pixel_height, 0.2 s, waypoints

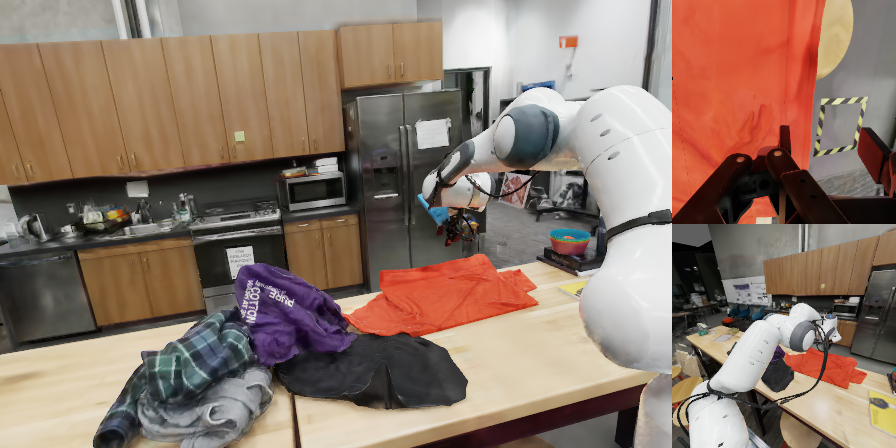R 328 397 1161, -11 89 43, -23 -45 86, 53. Camera 576, -3 26 97, 100 10 0

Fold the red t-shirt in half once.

R444239178500500500501
